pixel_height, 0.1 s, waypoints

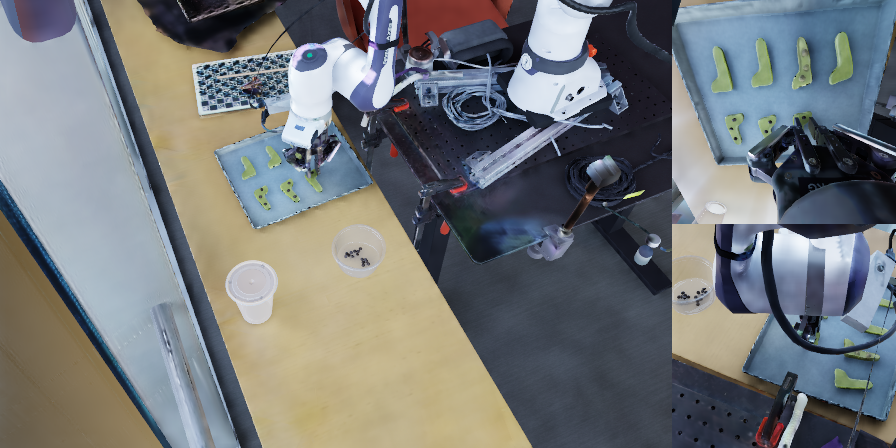R -54 1214 1015, 0 100 0, 92 0 39, 20. Camera 1241, 0 82 58, 100 0 0

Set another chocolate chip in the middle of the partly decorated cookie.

R315162060499500499500
